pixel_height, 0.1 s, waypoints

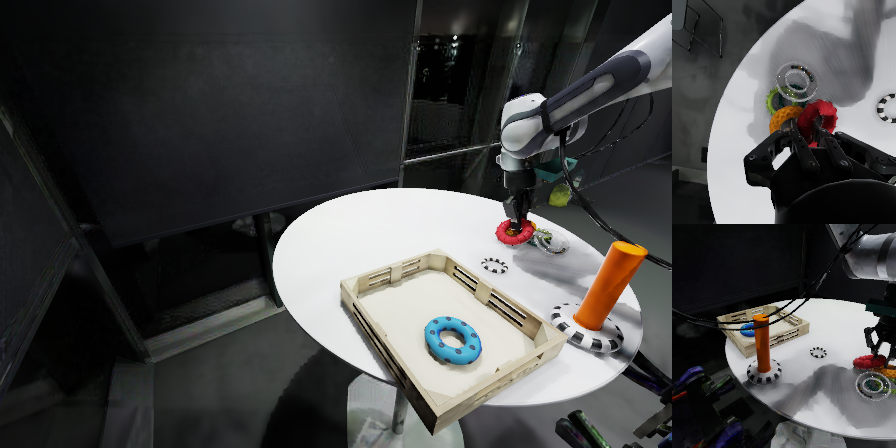R 527 395 695, 18 97 -16, -81 5 -58, 28. Camera 445, -2 48 88, 100 4 0

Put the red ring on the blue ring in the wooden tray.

R521217077500500499472
